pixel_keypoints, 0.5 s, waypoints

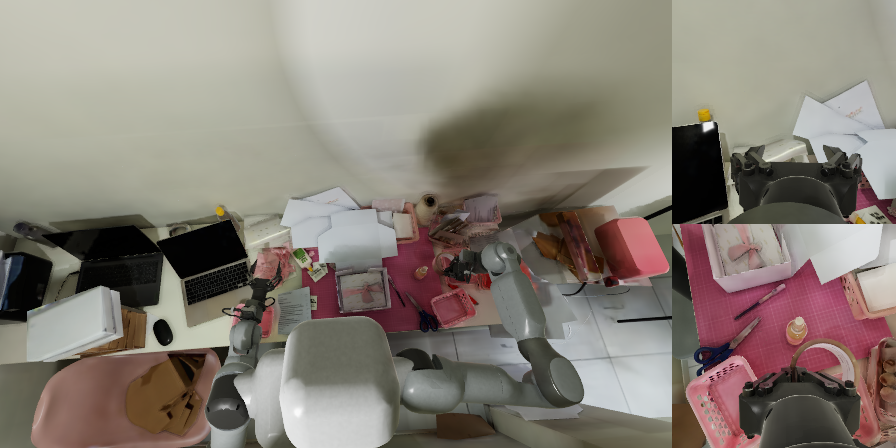R 432 199 1242, -25 33 91, 17 -91 38, 8. L -260 144 1191, 10 -79 60, 99 8 -6, 89. Camera 1364, -1 -38 -92

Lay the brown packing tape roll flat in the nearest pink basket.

R636605461615609470616603466
